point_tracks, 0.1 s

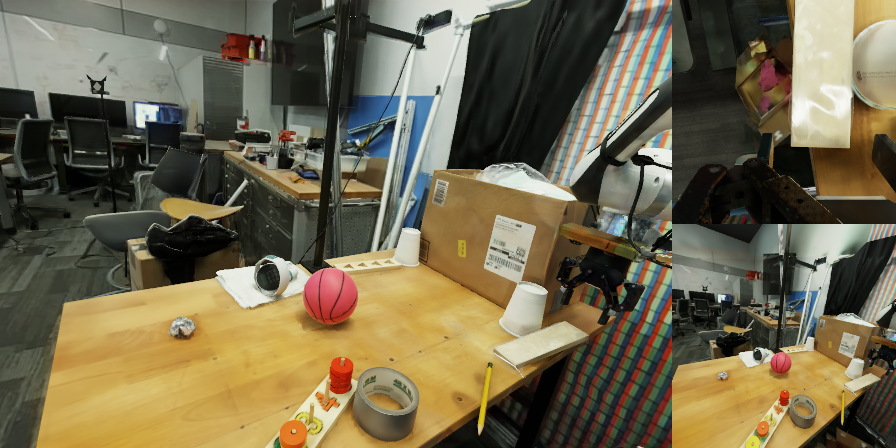R 525 189 698, -26 94 22, -39 -31 87, 70. Camera 418, 10 -95 -30
0: (606.9, 260.8, 0.672)
1: (605.3, 324.4, 0.659)
2: (561.2, 301.5, 0.737)

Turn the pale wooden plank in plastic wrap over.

0: (606.9, 260.0, 0.677)
1: (604.6, 322.9, 0.665)
2: (561.6, 300.2, 0.743)
